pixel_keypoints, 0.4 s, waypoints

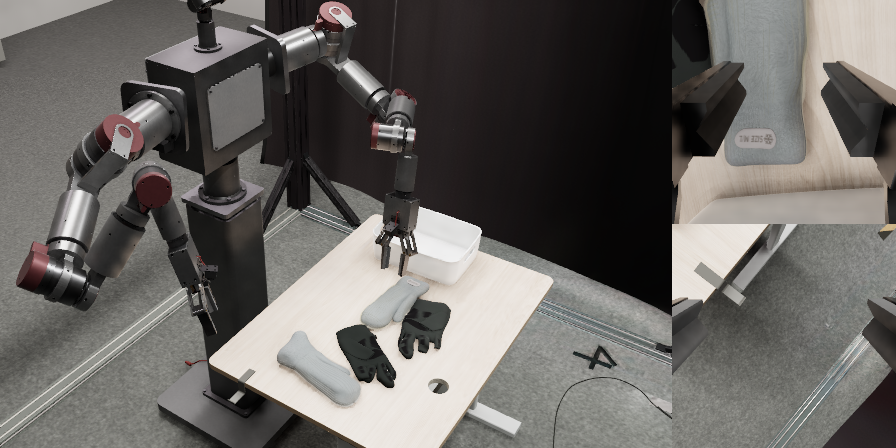R -260 211 1591, 29 87 41, 11 40 -91, 82. L 153 117 1985, -9 94 33, -76 -28 58, 45. Camera 1317, 0 -83 -56

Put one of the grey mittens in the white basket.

R357578501379630501376667501 L561525513546582511564592515
